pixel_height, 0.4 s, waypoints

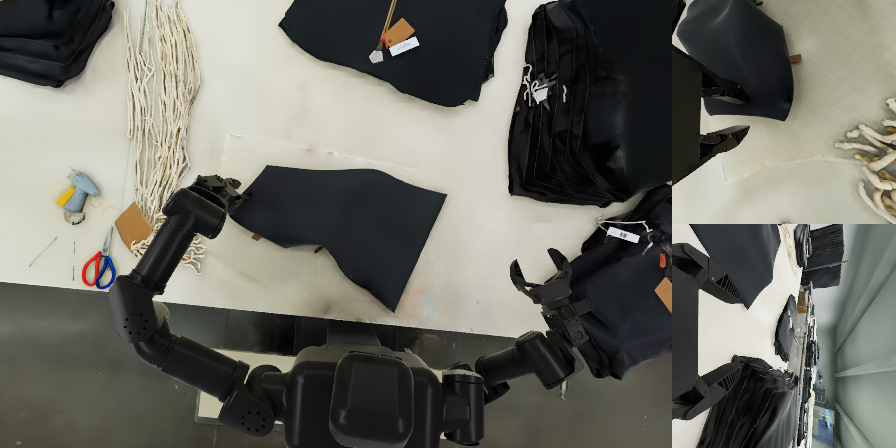R 529 1032 -40, -30 26 92, 95 -2 32, 94. L -280 1176 136, 28 95 17, -71 9 69, 40. Camera 1232, 1 100 3, 100 -1 0

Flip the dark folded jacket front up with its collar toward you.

L244191043500500500501
